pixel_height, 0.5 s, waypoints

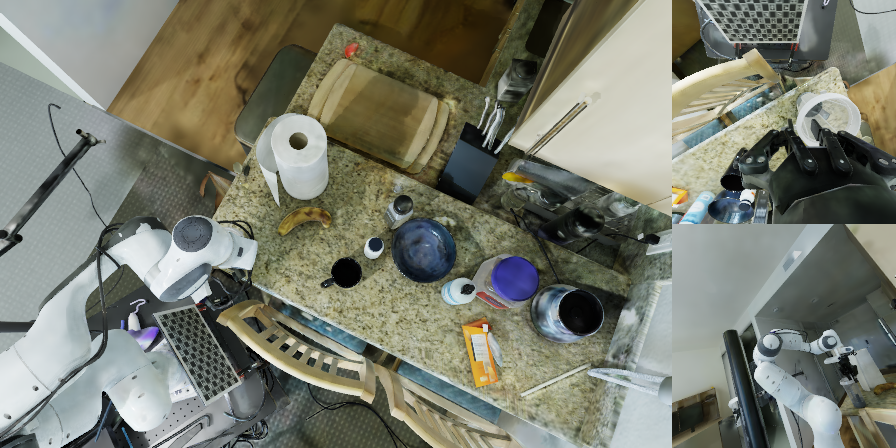R -254 1121 159, 0 100 0, -54 0 84, 37. Camera 1274, 0 98 22, 100 -1 0

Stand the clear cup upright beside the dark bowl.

R235262138500499499497
